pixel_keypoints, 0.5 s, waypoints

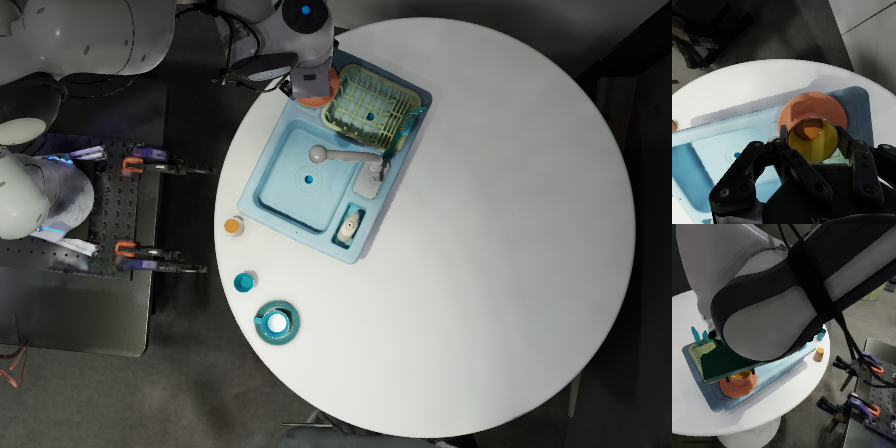R -51 -288 1396, -1 9 100, 66 -74 7, 58. Camera 1516, 0 -7 -100

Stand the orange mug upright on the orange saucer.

R478254505472292506485272503
